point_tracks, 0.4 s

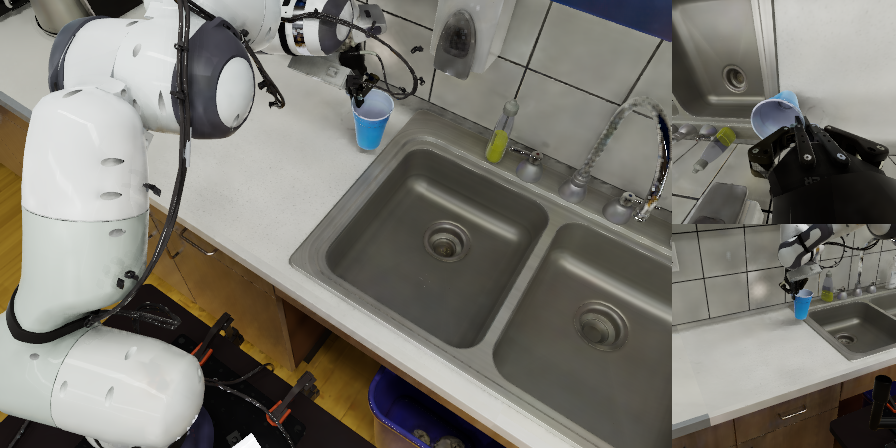R 47 -270 1109, 22 50 84, -79 -41 45, 8. Camera 1098, 0 -56 -83
0: (346.3, 57.4, 1.008)
1: (362.6, 102.0, 1.103)
2: (352.2, 98.2, 1.115)

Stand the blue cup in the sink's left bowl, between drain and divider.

0: (370.5, 75.8, 0.965)
1: (383.5, 120.5, 1.060)
2: (375.4, 117.7, 1.069)
